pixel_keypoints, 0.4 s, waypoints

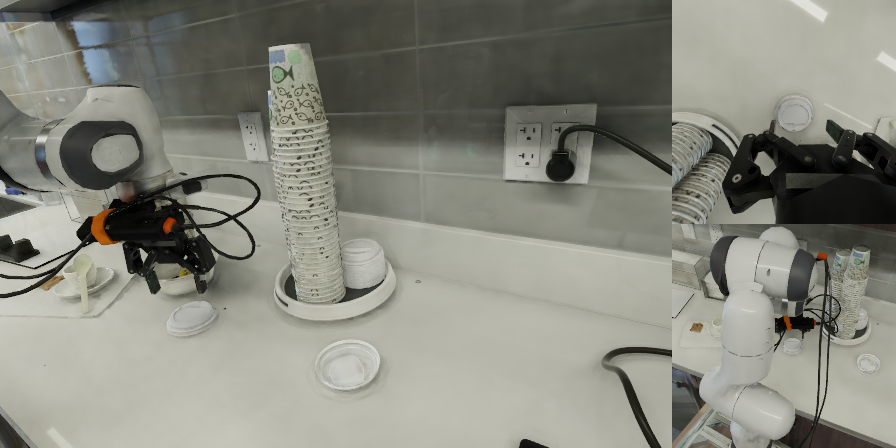R -274 121 711, 12 92 38, -98 5 19, 89. Camera 423, -11 -91 -39

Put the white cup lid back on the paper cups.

R332517510377607511323608512
